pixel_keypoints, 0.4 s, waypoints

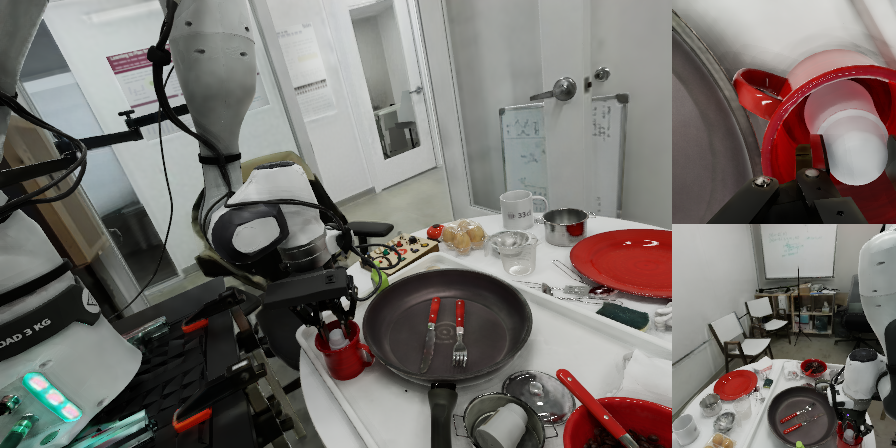R 0 211 637, 29 89 35, -95 22 20, 32. Camera 498, -28 -89 -35

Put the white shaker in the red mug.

R483590505506665510496667500
